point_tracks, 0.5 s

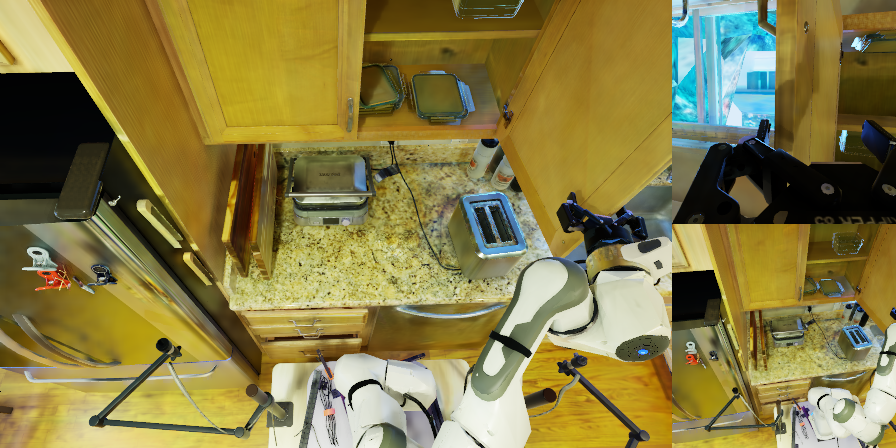R 528 -51 838, 22 -69 69, -97 -19 12, 83. Camera 1414, 0 -51 -86
0: (607.2, 241.2, 0.756)
1: (620.1, 203.6, 0.832)
2: (567.3, 194.3, 0.844)

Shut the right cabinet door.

0: (533.8, 241.2, 0.758)
1: (557.2, 207.6, 0.834)
2: (505.9, 194.7, 0.849)
